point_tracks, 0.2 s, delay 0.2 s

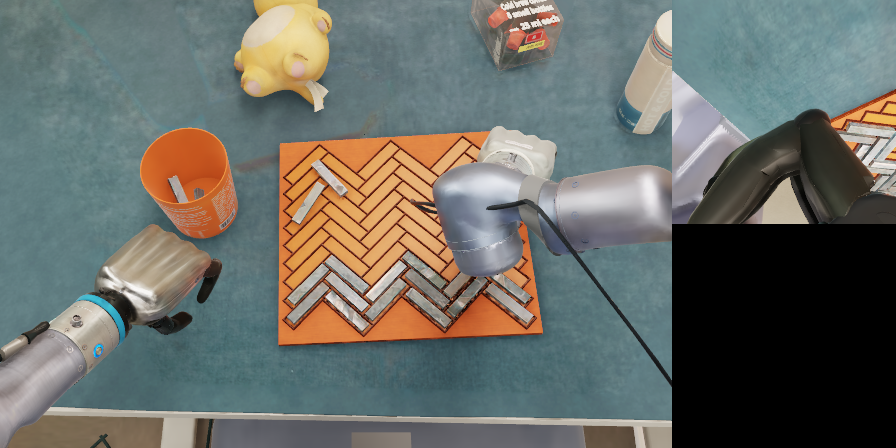R 179 -34 920, -48 39 78, 32 -75 58, 20, tips -30 98 105, -50 120 129, -52 80 88, -62 79 67, -76 79 55. L -158 94 830, 34 57 74, 56 -76 33, 18, tips 16 97 108, 39 119 132, 41 76 89, 54 80 72, 68 78 57. Camera 862, -6 -44 -90
0: (548.8, 151.4, 0.827)
1: (476.8, 208.7, 0.909)
2: (483.5, 185.1, 0.932)
3: (-0.030, 0.098, 0.105)
4: (-0.050, 0.120, 0.129)
5: (-0.052, 0.080, 0.088)
6: (-0.062, 0.079, 0.067)
7: (-0.076, 0.079, 0.055)
10: (136.5, 249.4, 0.741)
11: (205.1, 295.0, 0.836)
12: (184.1, 322.1, 0.824)
13: (0.016, 0.097, 0.108)
14: (0.039, 0.119, 0.132)
15: (0.041, 0.076, 0.089)
16: (0.054, 0.080, 0.072)
17: (0.068, 0.078, 0.057)

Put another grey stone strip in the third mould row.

0: (544.3, 160.0, 0.842)
1: (473.9, 215.1, 0.925)
2: (480.2, 192.8, 0.947)
10: (136.4, 249.2, 0.741)
11: (206.1, 293.5, 0.837)
12: (182.9, 323.4, 0.823)
